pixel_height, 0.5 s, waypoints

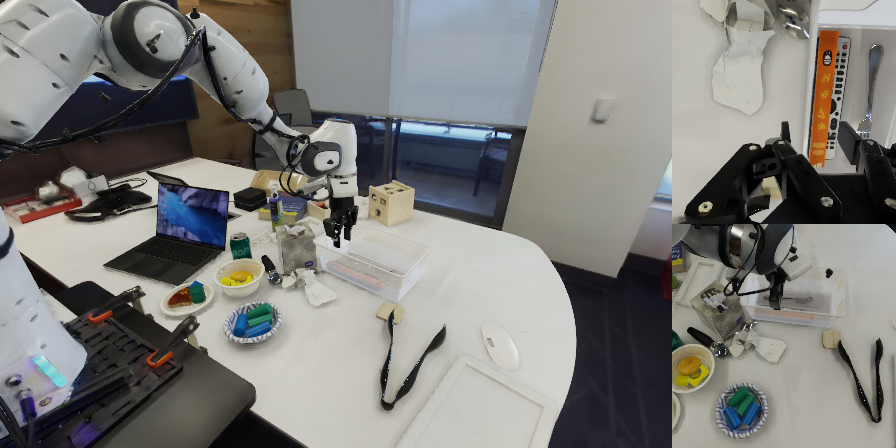R 8 483 842, 0 100 0, 61 0 79, 48. Camera 642, -1 45 89, 100 2 0

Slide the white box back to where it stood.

R343253115500500501499
